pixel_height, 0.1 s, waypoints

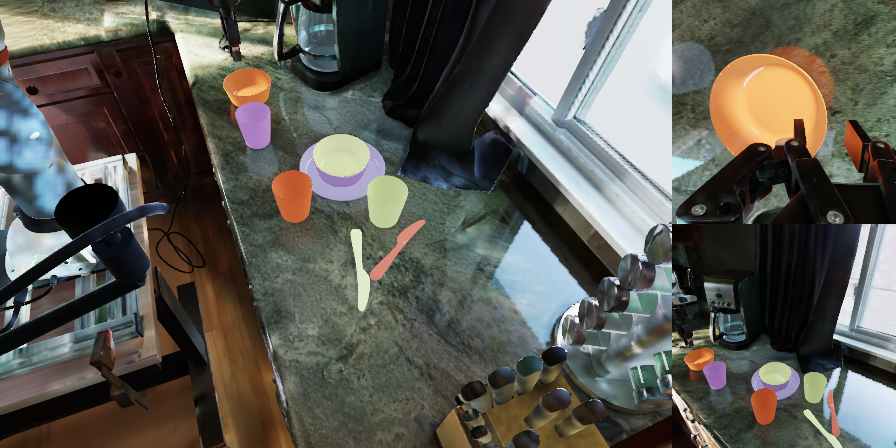R -250 580 978, 8 97 -25, -32 26 91, 36. Camera 670, 0 79 61, 100 0 0

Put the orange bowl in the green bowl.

R238055083501500500499
